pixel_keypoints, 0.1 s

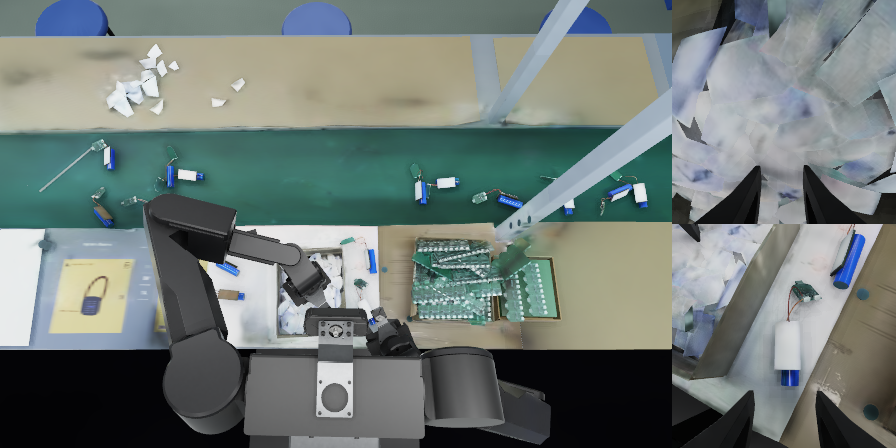R 100 248 1025, -27 -27 92, 89 -43 14, 39. L -70 168 1091, -1 30 95, -80 57 -18, 27. Camera 1164, 0 -30 -95

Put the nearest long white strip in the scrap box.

R561693500529661499552643500 L468582466463605468480586470
